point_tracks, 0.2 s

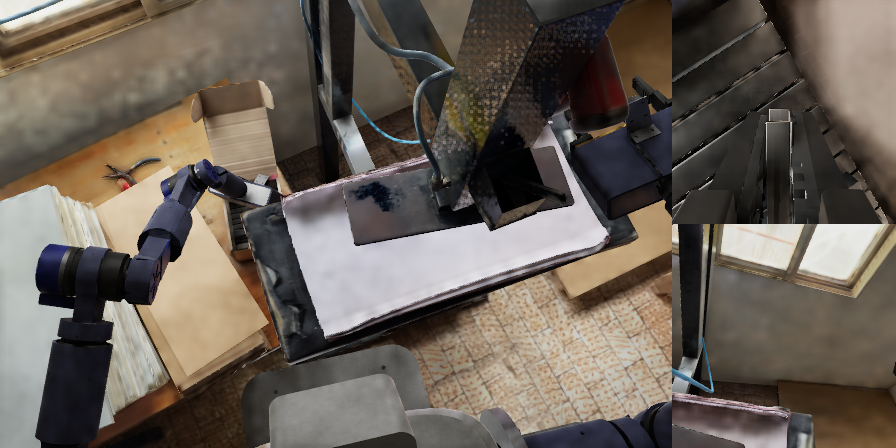R 342 -154 685, -20 -74 64, 90 -40 -19, 82. L -164 -46 1293, 29 18 94, 91 26 -33, 6. Camera 1273, 0 -33 -94
0: (660.6, 166.7, 0.609)
1: (566.2, 120.2, 0.695)
2: (645.8, 84.6, 0.676)
10: (245.2, 192.9, 1.180)
11: (272.3, 206.1, 1.288)
12: (262.7, 203.4, 1.297)

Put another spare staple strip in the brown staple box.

0: (660.7, 166.8, 0.609)
1: (566.3, 120.3, 0.695)
2: (645.9, 84.6, 0.676)
10: (246.0, 194.6, 1.183)
11: (275.9, 208.4, 1.289)
12: (260.2, 204.0, 1.303)
